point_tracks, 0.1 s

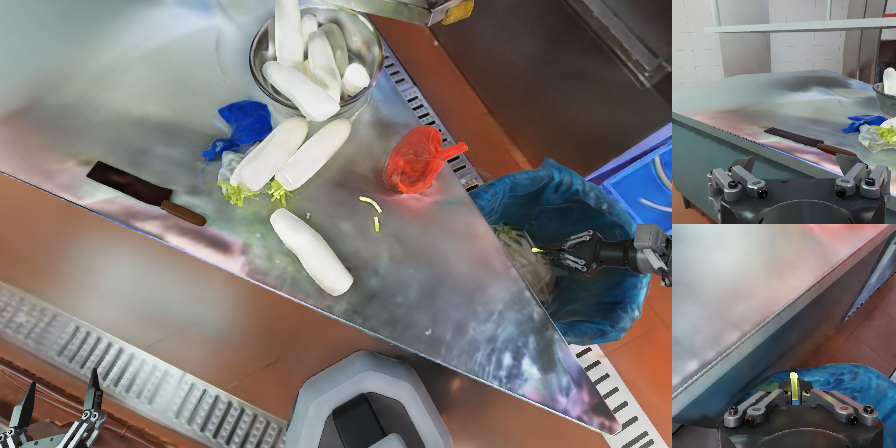R 464 61 799, -50 2 87, 32 -92 21, 7. L -410 232 528, -20 -81 54, 98 -21 5, 90. Camera 770, 0 -30 -95
0: (600.4, 253.7, 0.695)
1: (538.5, 256.4, 0.796)
2: (540.9, 245.2, 0.802)
10: (44.3, 473.7, 0.463)
11: (101.0, 369.6, 0.531)
12: (26.9, 386.5, 0.525)

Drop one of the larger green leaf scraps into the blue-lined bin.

0: (597.3, 256.2, 0.725)
1: (538.7, 256.4, 0.827)
2: (540.6, 248.5, 0.831)
